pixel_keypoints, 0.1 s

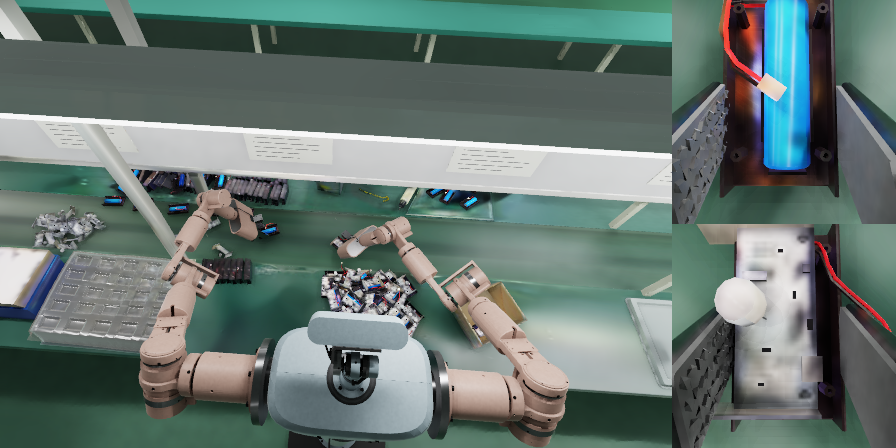R 32 92 1442, -36 17 92, 73 -56 40, 42. L -298 30 1480, 45 34 82, 33 80 -51, 42. Camera 1286, 2 -54 -84

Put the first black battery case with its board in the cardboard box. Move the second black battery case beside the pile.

R535523475518534479521529469 L421496484441514493440508479
